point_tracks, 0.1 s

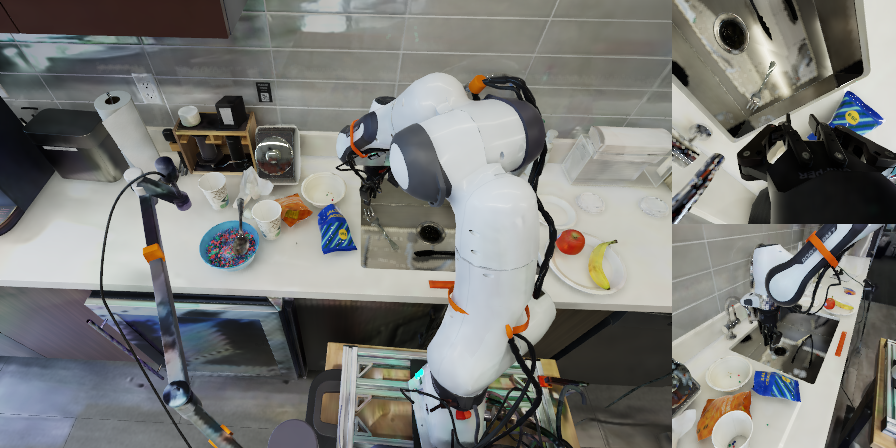R 109 -83 1173, -5 66 75, -52 63 -58, 38. Camera 1131, 0 -62 -78
0: (375.3, 169.2, 1.083)
1: (374.5, 192.9, 1.190)
2: (366.0, 203.6, 1.156)

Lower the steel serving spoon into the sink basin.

0: (359.0, 162.7, 1.077)
1: (360.4, 187.6, 1.183)
2: (350.4, 197.7, 1.149)
